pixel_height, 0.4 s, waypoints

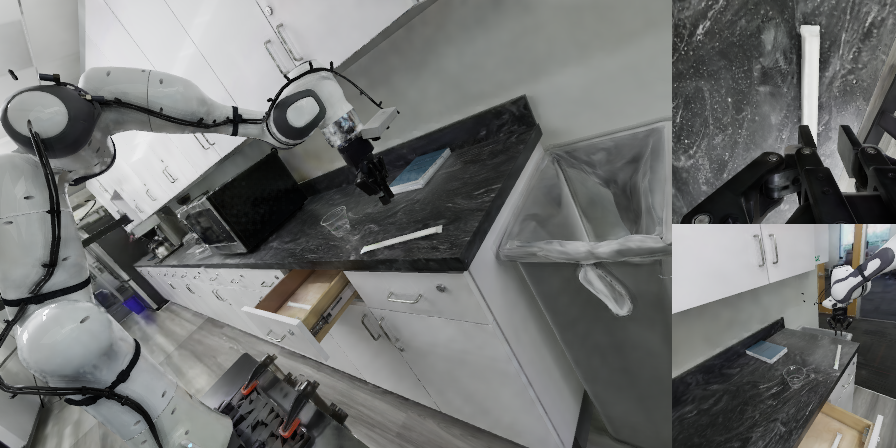R -13 252 759, 4 100 -1, -49 1 -87, 24. Camera 382, -19 30 93, 85 53 0

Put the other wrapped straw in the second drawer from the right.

R386197132500497504499
